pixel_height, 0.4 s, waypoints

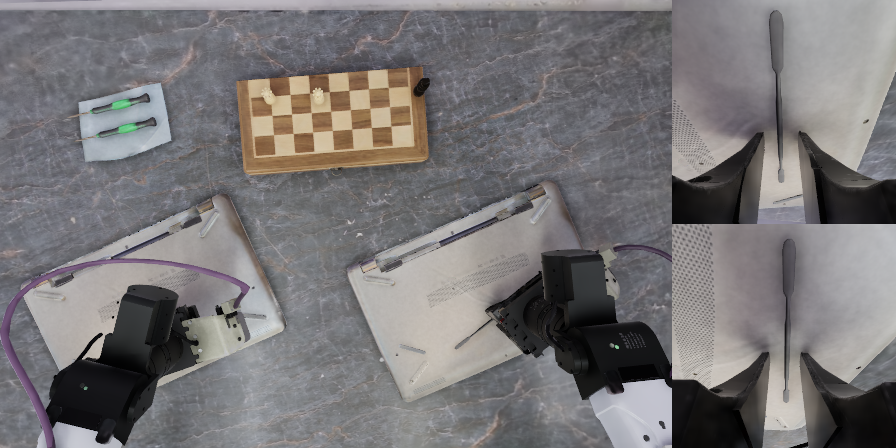R 253 708 -162, 3 100 2, 62 0 -78, 24. L -262 708 -196, 2 100 1, 33 0 -94, 24. Camera 739, 0 100 -3, 100 0 0

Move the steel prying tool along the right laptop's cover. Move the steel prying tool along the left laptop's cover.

R501316032500500499476 L163337032500499500476
